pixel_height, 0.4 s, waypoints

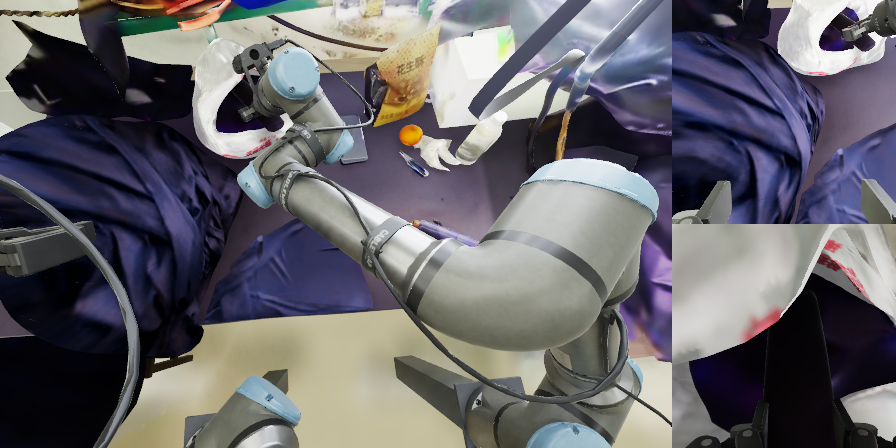R -166 607 510, -38 80 47, 79 2 61, 45. L -300 311 89, -6 86 50, 100 1 9, 88. Camera 745, 4 95 32, 100 -4 0

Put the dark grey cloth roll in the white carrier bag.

R258108127500500500459
